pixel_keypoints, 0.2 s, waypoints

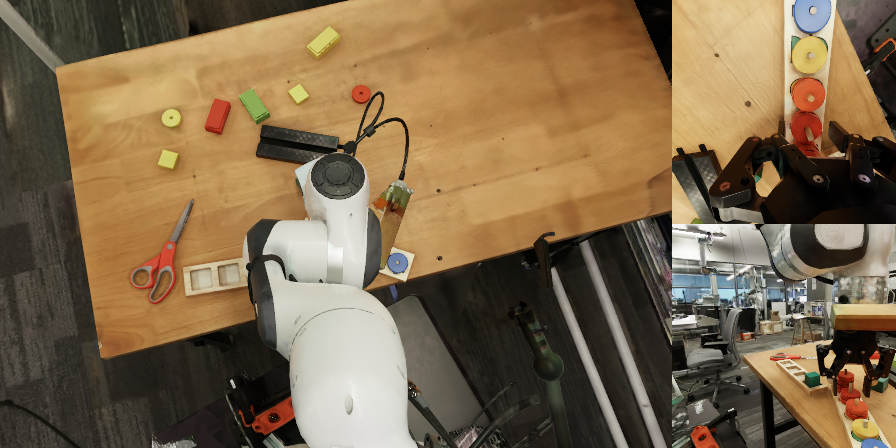R -3 27 1113, 0 26 97, -34 91 -25, 54. Camera 1118, 0 -26 -97

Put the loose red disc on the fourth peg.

R500480457509473464491546460
